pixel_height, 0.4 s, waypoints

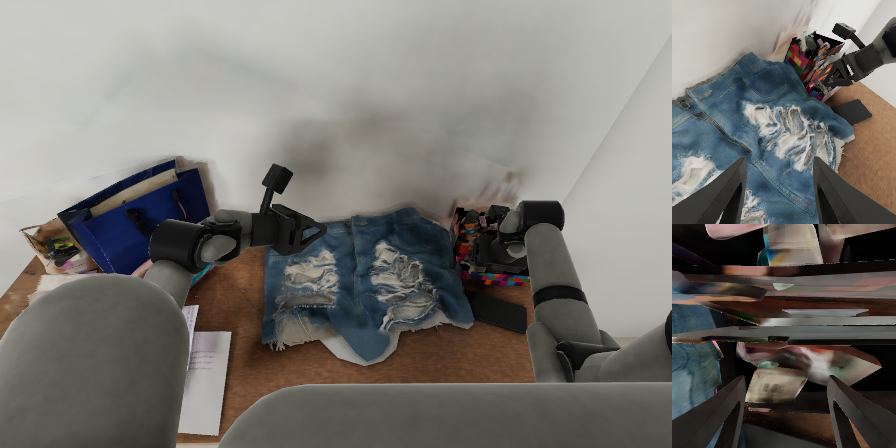R 353 630 493, -6 93 36, 99 10 -11, 51. L -41 447 437, 78 41 46, 60 -31 -74, 41. Base. Camera 687, 0 71 70, 100 0 0

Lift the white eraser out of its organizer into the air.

R481265051495499501502 L315226240500500500501 B500500500
